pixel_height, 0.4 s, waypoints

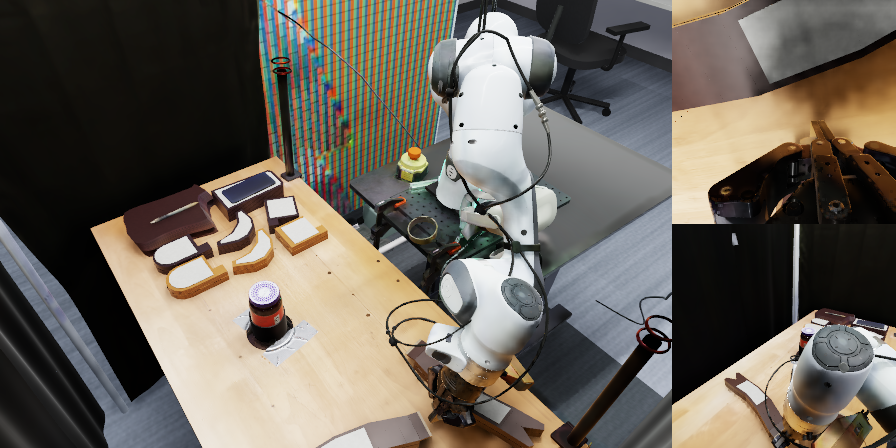R 189 910 442, -26 96 -7, 38 3 -92, 1. Camera 940, 0 68 73, 100 0 0

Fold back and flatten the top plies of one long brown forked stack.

R432426019497500501500
